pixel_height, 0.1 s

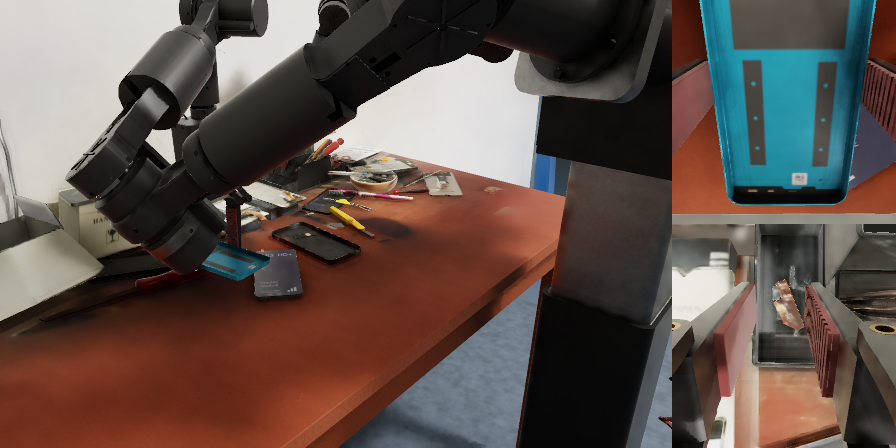R -127 410 1290, -35 88 31, 67 0 75, 28. L -186 418 849, 0 100 0, 56 0 83, 77. Camera 478, 0 40 92, 100 0 0

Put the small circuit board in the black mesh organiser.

R277160078500500500502 L215256060500500500498
